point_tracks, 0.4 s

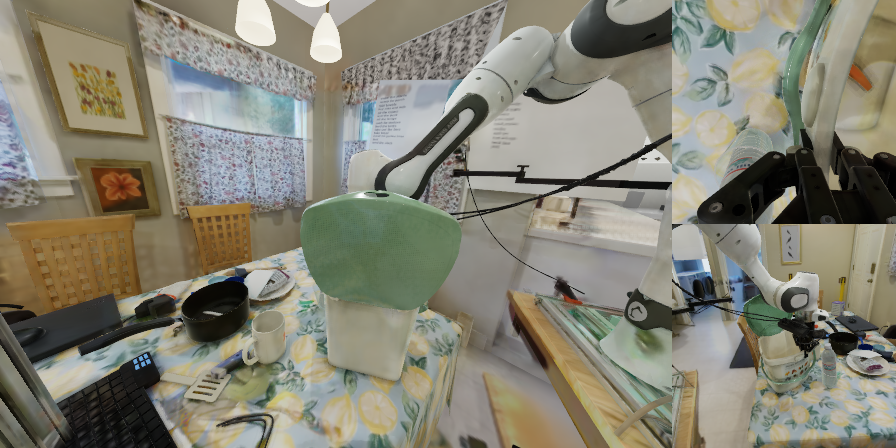R 67 148 589, -4 97 23, -11 23 -97, 19. Camera 483, 3 -96 -27
0: (360.8, 234.9, 0.561)
1: (358.2, 270.3, 0.607)
2: (358.2, 276.4, 0.570)

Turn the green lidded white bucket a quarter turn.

0: (361.5, 234.6, 0.560)
1: (358.9, 267.7, 0.622)
2: (358.9, 278.9, 0.553)
